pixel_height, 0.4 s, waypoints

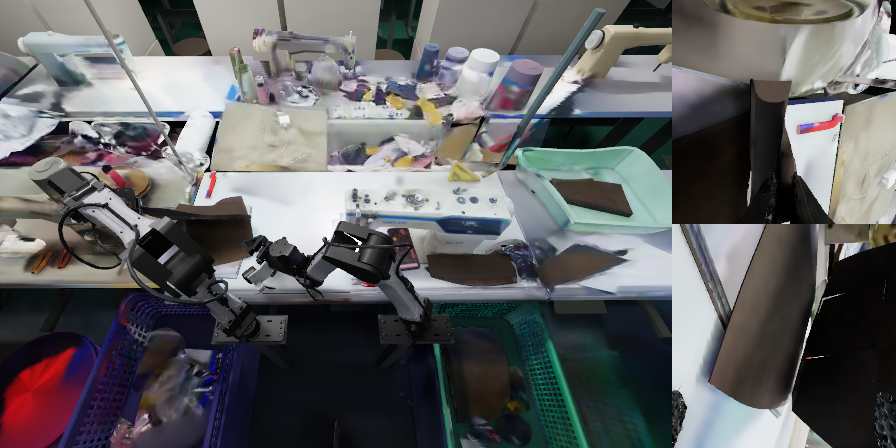R -267 808 425, -84 31 44, -28 -95 14, 94. L -558 642 475, -20 78 59, -5 -61 79, 9. Camera 860, 0 84 55, 100 0 0

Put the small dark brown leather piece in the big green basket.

R244246048499501498501 L138209216500500500491
